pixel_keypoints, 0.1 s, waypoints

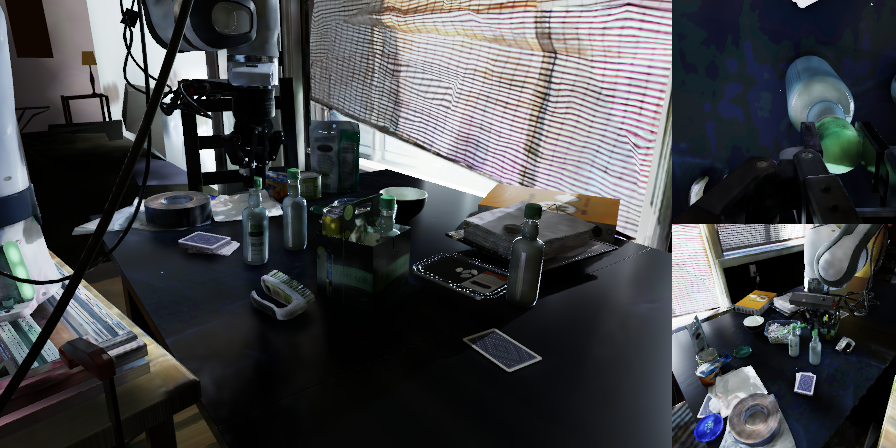R -150 -81 923, -3 95 30, 59 -22 77, 26. Camera 391, 0 -94 -33

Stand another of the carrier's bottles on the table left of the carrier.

R415338498415437513423435491
